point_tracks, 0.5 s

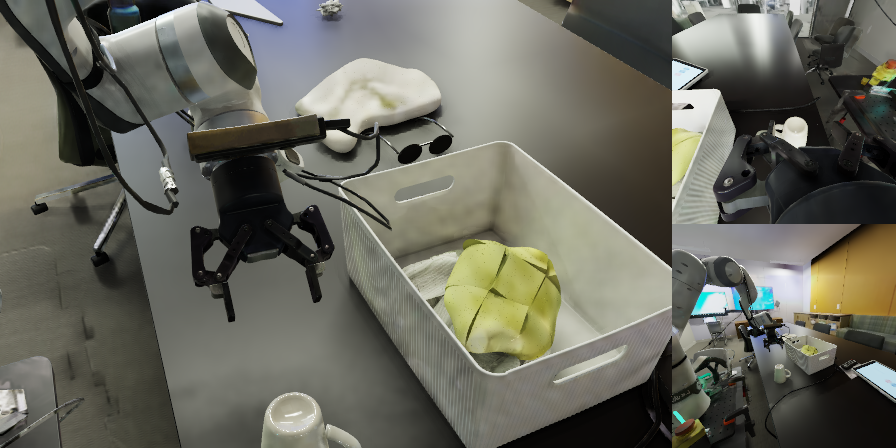R -63 90 703, 26 90 -35, -95 18 -24, 88. Camera 695, 0 -79 -61
0: (251.2, 207.2, 0.744)
1: (325.5, 299.1, 0.715)
2: (224.3, 321.2, 0.690)

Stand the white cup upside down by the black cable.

done
